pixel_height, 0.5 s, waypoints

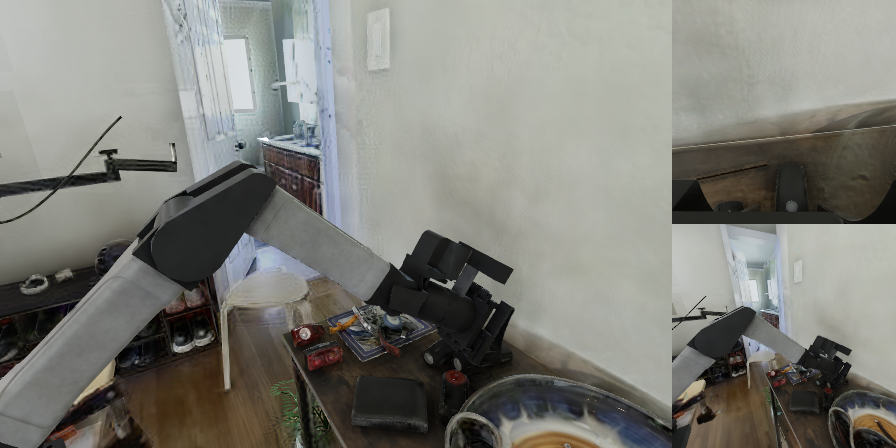R 219 406 486, 79 54 28, 33 0 -94, 50. Camera 438, -2 33 94, 100 6 0

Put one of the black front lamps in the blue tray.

R482357023499500502501
